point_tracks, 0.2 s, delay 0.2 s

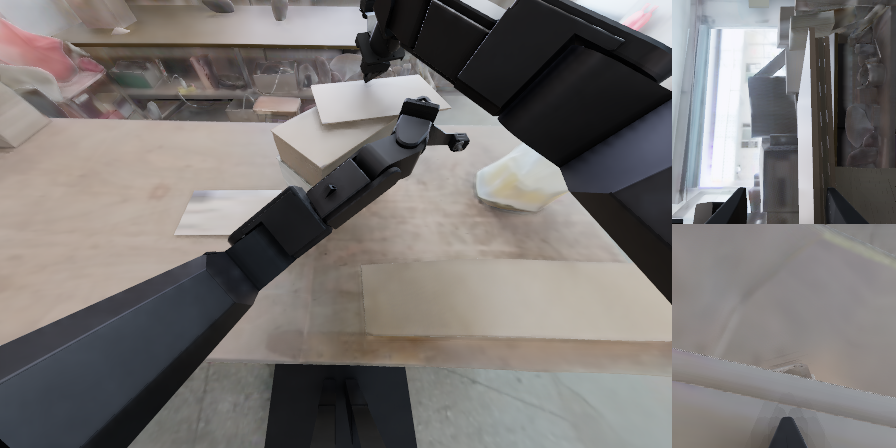R 81 -388 498, -22 3 98, 91 -35 21, 0. L 190 -260 423, 41 -79 46, 0 50 86, 35. Base. Camera 526, 0 -50 -86
0: (388.6, 30.6, 0.381)
1: (363.1, 78.1, 0.496)
2: (369.7, 76.8, 0.500)
10: (408.3, 139.7, 0.368)
11: (416.0, 120.5, 0.447)
12: (425.5, 95.3, 0.399)
base: (0.000, 0.000, 0.000)

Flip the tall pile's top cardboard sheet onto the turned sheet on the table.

0: (390.1, 34.3, 0.376)
1: (364.0, 81.2, 0.491)
2: (370.7, 79.7, 0.495)
10: (408.2, 139.7, 0.368)
11: (415.8, 120.6, 0.447)
12: (425.4, 95.3, 0.400)
